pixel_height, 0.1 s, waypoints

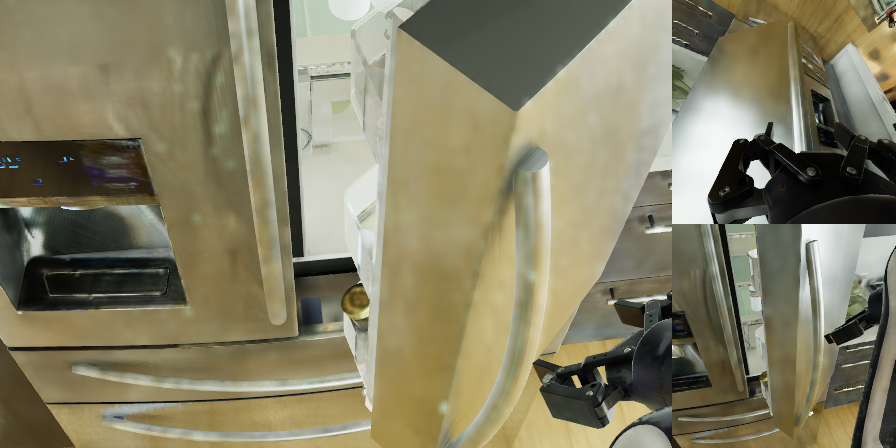R 205 799 350, -38 77 52, -81 0 -58, 88. Camera 1414, 0 87 50, 100 0 0

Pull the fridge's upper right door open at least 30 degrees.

R578342614499500500500
